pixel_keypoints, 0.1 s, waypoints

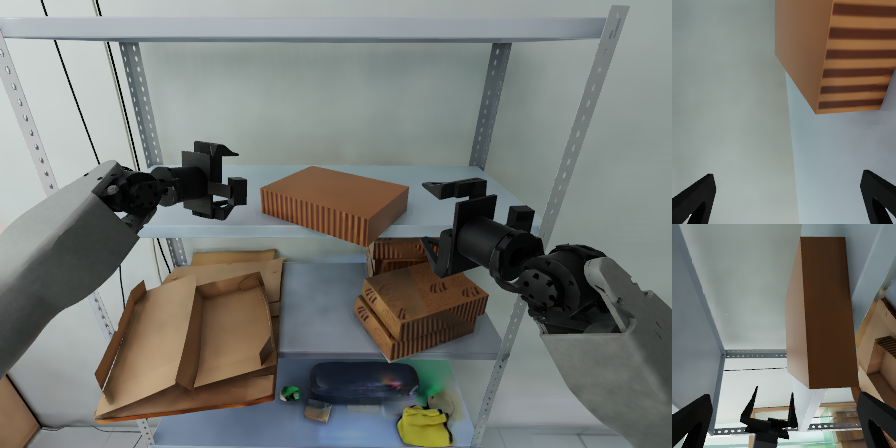R 143 -15 512, -42 -35 84, 3 92 40, 89. L -203 -90 651, 43 -20 88, -9 96 27, 89. Base. Head 0 28. Camera 664, 0 -88 -47

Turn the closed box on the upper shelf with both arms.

R655531500595436502590530498 L347439509398470507399389507 B500500501 E500495
